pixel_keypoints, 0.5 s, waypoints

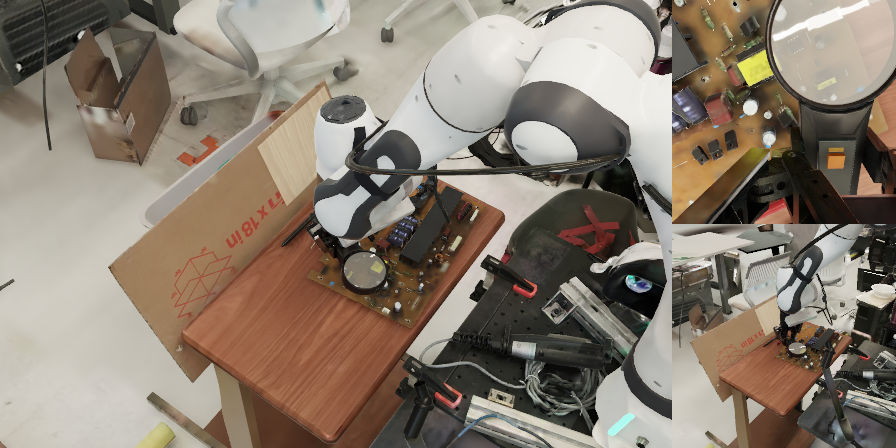R 14 39 1365, 1 61 79, -84 44 -33, 44. Camera 1165, 0 -63 -78

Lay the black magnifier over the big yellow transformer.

R551453502554519493542517510
